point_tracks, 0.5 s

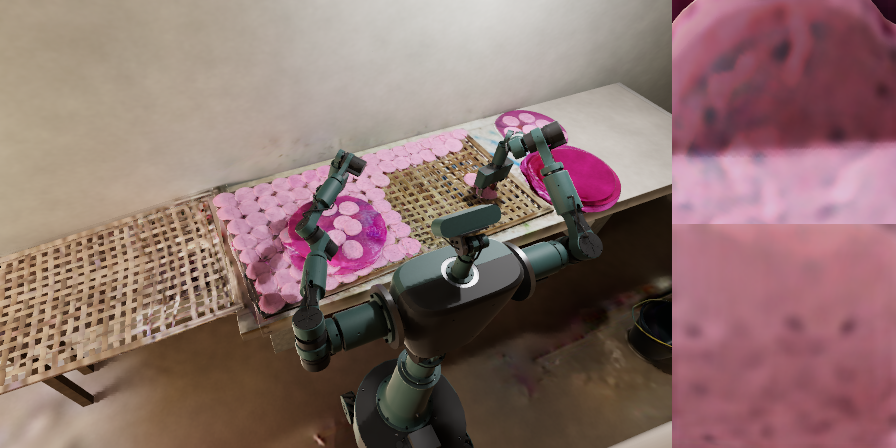R 623 -133 1635, 0 66 75, 86 -39 34, 65. L -35 -72 1533, -17 54 82, 59 -62 52, 82. Camera 1182, 0 -65 -76
0: (494.7, 170.0, 1.545)
1: (478.3, 195.7, 1.621)
2: (493.3, 188.3, 1.650)
10: (331.9, 186.5, 1.434)
11: (334.7, 197.8, 1.560)
12: (318.9, 213.4, 1.506)

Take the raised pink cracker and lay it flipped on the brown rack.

0: (494.7, 170.0, 1.545)
1: (477.0, 196.3, 1.618)
2: (494.6, 187.7, 1.652)
10: (331.8, 186.5, 1.434)
11: (333.9, 198.5, 1.558)
12: (319.4, 212.9, 1.508)
